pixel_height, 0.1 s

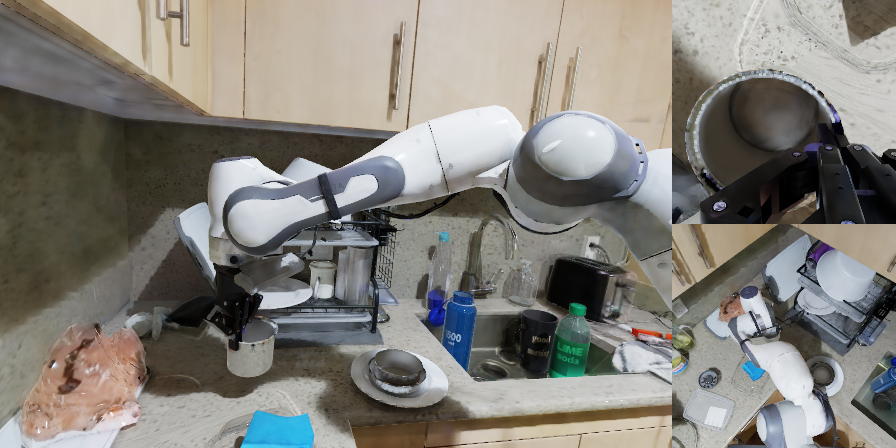R -169 348 618, 0 100 6, -50 5 -86, 4. Camera 494, 1 17 98, 100 -6 0

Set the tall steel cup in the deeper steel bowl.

R267338155496498498496
